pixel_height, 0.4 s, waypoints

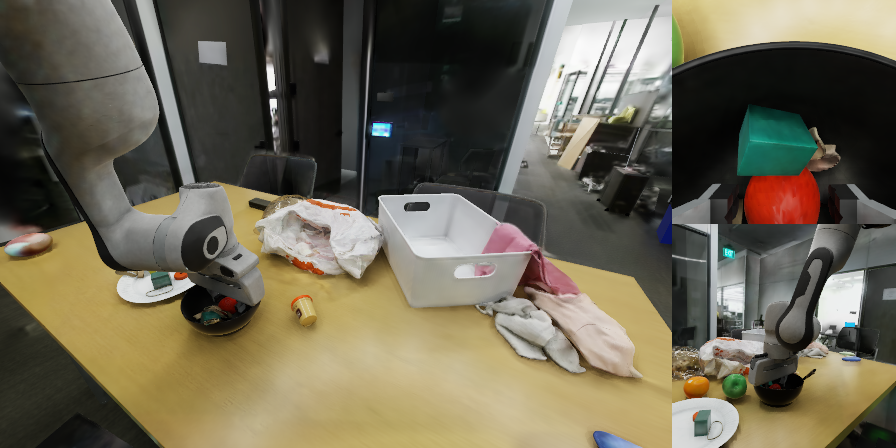R -249 441 475, 1 100 0, 90 -1 -43, 55. Camera 477, 0 45 89, 100 0 0

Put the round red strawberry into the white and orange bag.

R229301037500499500486
